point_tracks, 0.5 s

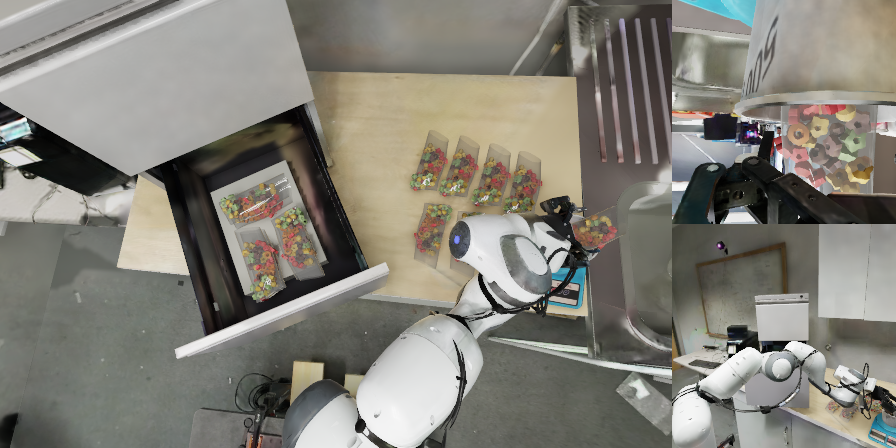R 541 14 787, 93 -4 35, -14 -96 25, 88. Camera 952, -11 -24 -96
0: (548.4, 233.4, 0.745)
1: (597.4, 255.2, 0.774)
2: (581.9, 206.6, 0.801)

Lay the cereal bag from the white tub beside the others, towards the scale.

0: (543.2, 237.3, 0.702)
1: (594.3, 257.9, 0.735)
2: (569.5, 209.8, 0.774)
